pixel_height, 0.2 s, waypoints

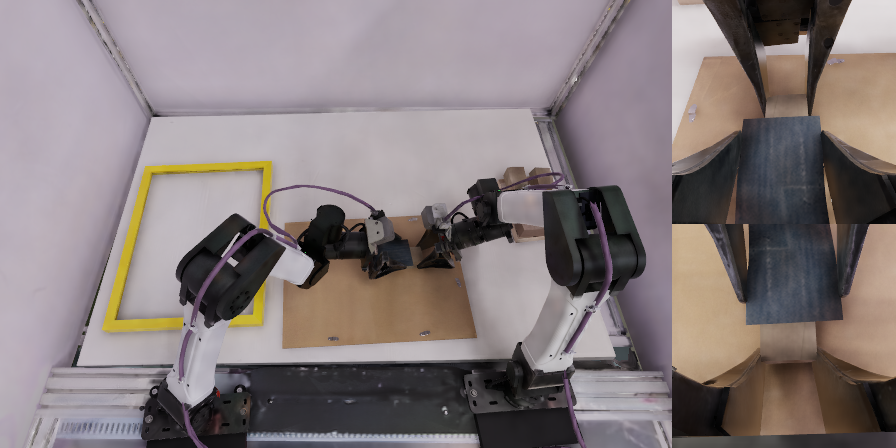R 170 831 406, -88 47 -8, -9 0 100, 38. L 118 804 404, 98 18 10, 9 6 -99, 65. Camera 856, -2 86 51, 100 3 0

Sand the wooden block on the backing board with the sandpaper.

R422256026499502499462 L405261024490497509460
